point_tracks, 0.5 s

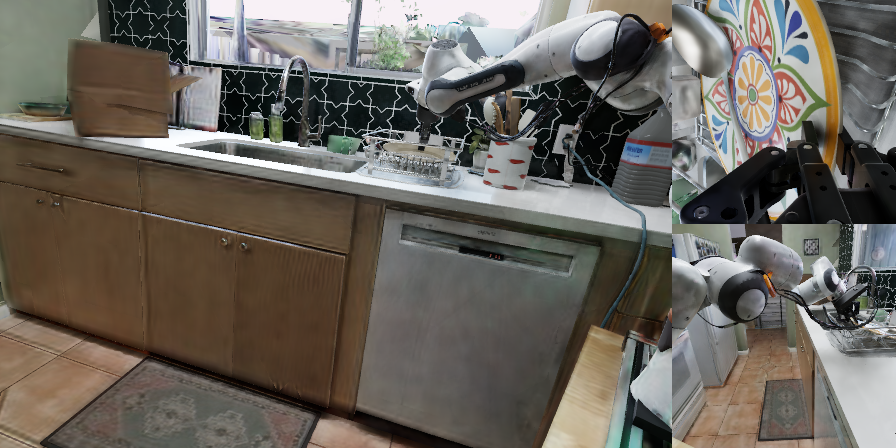R 287 -263 1290, 1 61 79, -19 78 -60, 18. Camera 256, 10 -94 -32
0: (428.1, 115.0, 1.195)
1: (422.2, 141.4, 1.301)
2: (421.5, 148.7, 1.279)

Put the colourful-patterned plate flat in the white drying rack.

0: (427.3, 113.9, 1.163)
1: (421.2, 139.5, 1.271)
2: (420.6, 144.1, 1.261)
